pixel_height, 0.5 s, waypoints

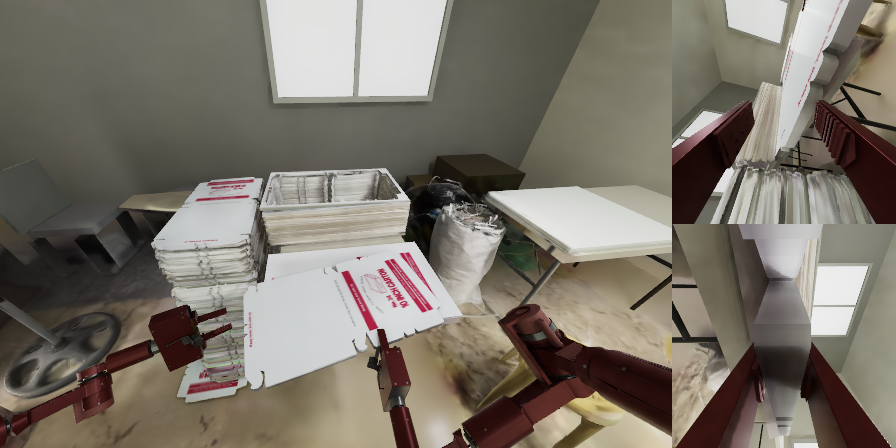R 136 663 364, -7 1 100, 0 -100 1, 17. L -330 626 391, 87 5 48, 9 96 -25, 51. Base. Head 0 34. Camera 698, 0 58 82, 100 0 0

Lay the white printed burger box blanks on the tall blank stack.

R382330064489500496494 L224320072500500500494 B500500500 E500501
